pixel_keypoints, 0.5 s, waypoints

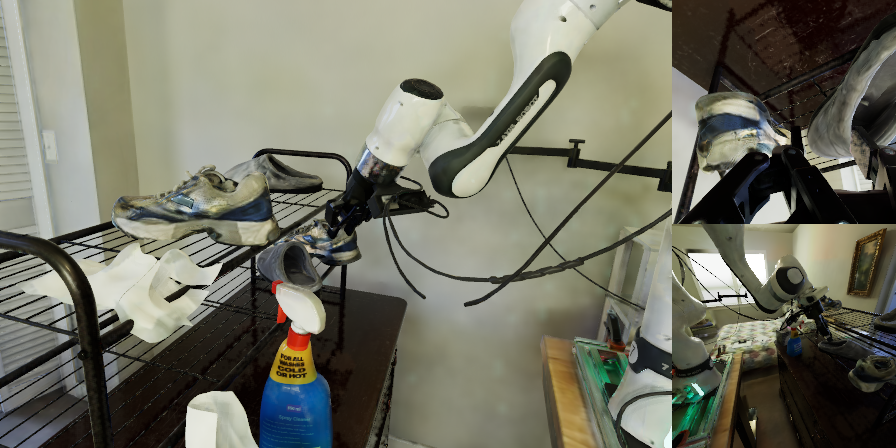R 10 15 867, -38 68 63, -79 13 -61, 42. Camera 529, 4 -96 -27

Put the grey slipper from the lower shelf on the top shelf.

R524477373511527400486533407
